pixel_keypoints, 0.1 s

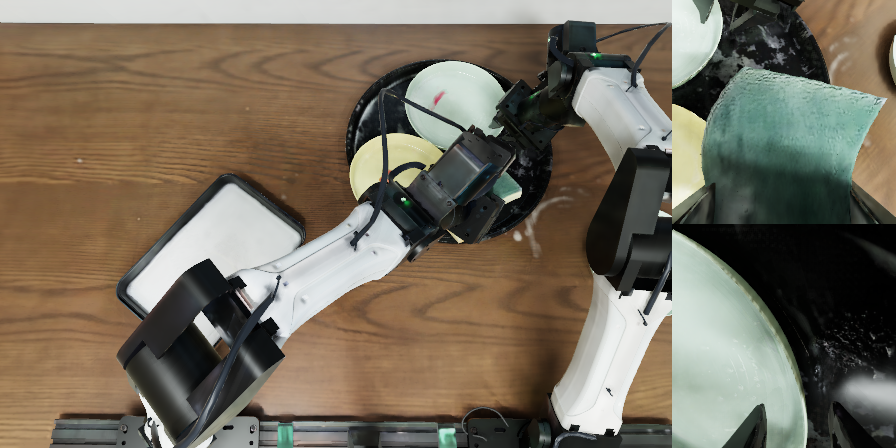R 288 -165 857, -22 10 97, 73 68 10, 30. L 201 -38 705, 58 -14 80, 71 57 -41, 54. Camera 789, -1 -33 -94

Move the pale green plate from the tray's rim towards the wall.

R705334509651352508672384508 L605474500657479503621443497
